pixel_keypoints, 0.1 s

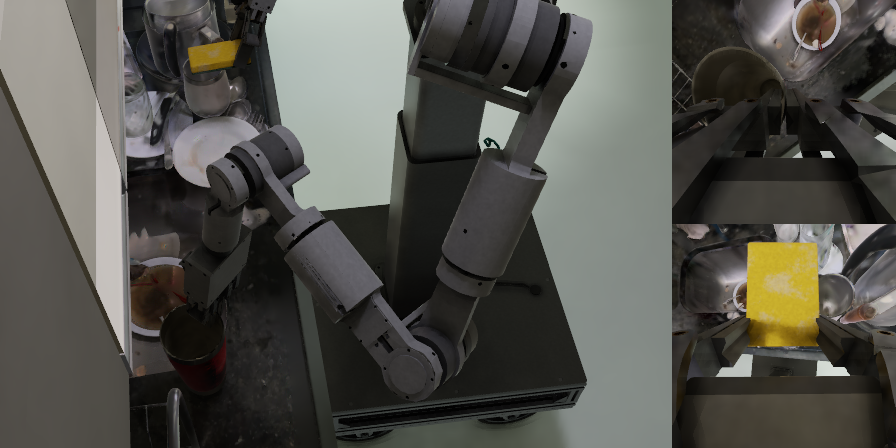R -184 -319 1559, -39 75 53, -21 -63 75, 64. L -187 133 1247, -18 52 83, 54 -66 53, 4. Base. Camera 1429, 0 -59 -81

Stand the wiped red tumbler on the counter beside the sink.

R422158500404259503398228500 L379585496379637495370651497 B500500500
